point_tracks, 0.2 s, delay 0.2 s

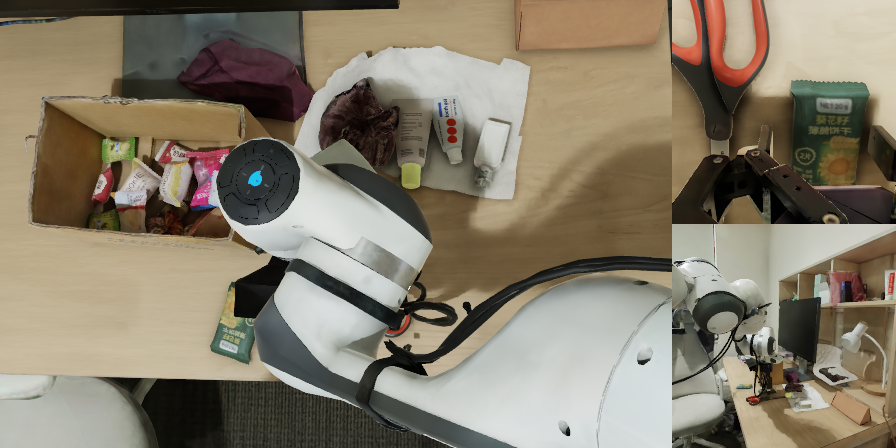R -11 25 878, 15 17 97, -98 -7 16, 73. Camera 868, -15 -17 -97
0: (309.2, 228.0, 0.761)
1: (364.2, 247.1, 0.870)
2: (290.1, 241.7, 0.885)

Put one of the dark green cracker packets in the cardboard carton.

0: (308.4, 224.6, 0.762)
1: (363.4, 244.1, 0.872)
2: (289.0, 238.4, 0.886)
